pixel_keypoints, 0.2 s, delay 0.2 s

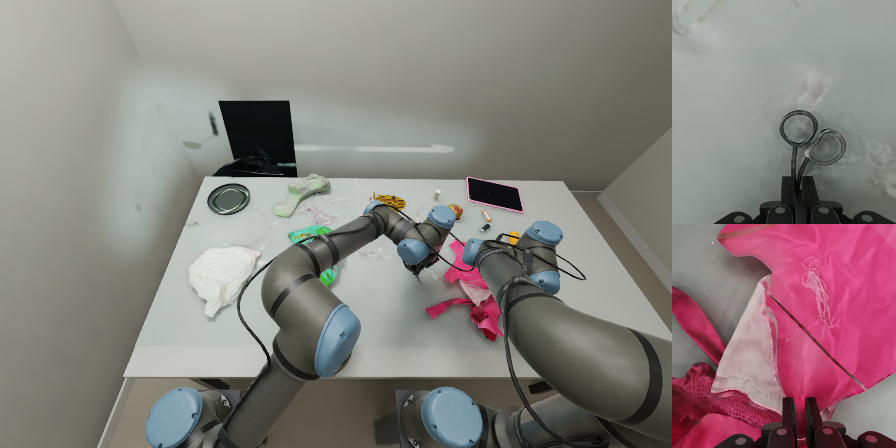R 543 217 981, -2 62 79, 67 -57 47, 9. L 294 174 1047, -2 62 78, 97 -17 17, 8. Camera 976, 2 -62 -79

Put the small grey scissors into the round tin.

R673568500655597503657591498 L588542494582568493578569495
